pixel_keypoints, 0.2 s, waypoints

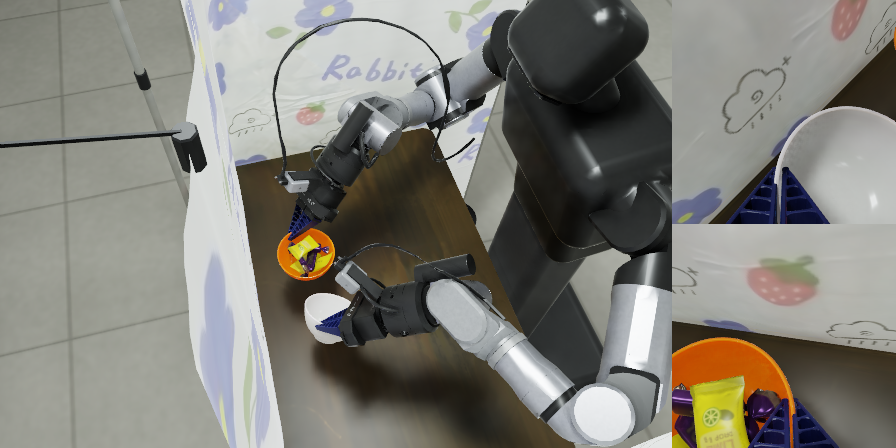R -95 25 1271, -59 77 23, -53 -59 61, 4. L -28 187 1121, -82 19 53, 38 -51 77, 5. Camera 1282, 0 -53 -85

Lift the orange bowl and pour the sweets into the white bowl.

R488446493453513496449504492 L542641517492644521488655527
